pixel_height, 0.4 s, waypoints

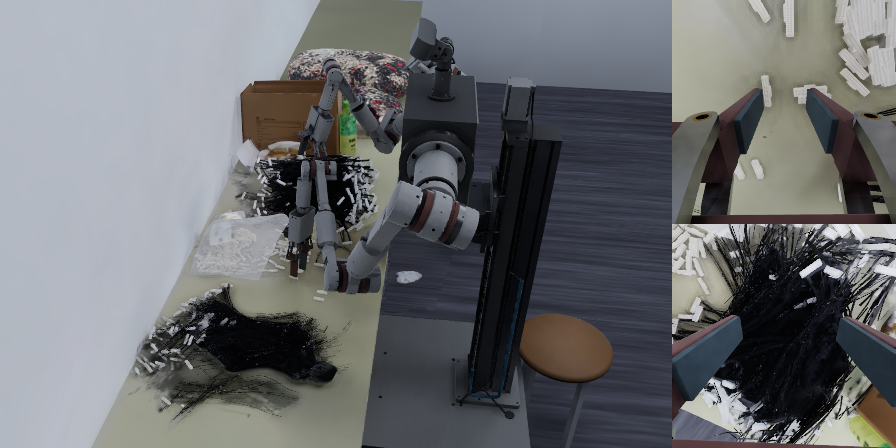R -95 1119 1991, -29 96 4, -50 -19 85, 78. L -110 1267 1619, -8 99 -12, 48 15 87, 39. Camera 1288, 0 56 83, 100 0 0

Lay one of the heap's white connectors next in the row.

R307162168 L301266029504500497501
